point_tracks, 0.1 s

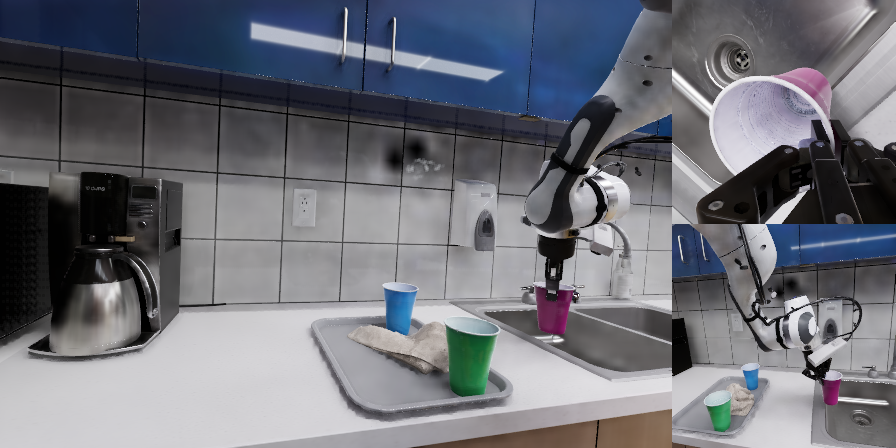R 541 177 818, 14 94 32, -57 34 -75, 9. Camera 311, 5 -100 -4
0: (555.5, 251.1, 0.780)
1: (552.5, 291.8, 0.829)
2: (551.6, 297.7, 0.807)

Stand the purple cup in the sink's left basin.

0: (559.2, 260.5, 0.810)
1: (553.6, 299.3, 0.861)
2: (553.5, 305.2, 0.838)
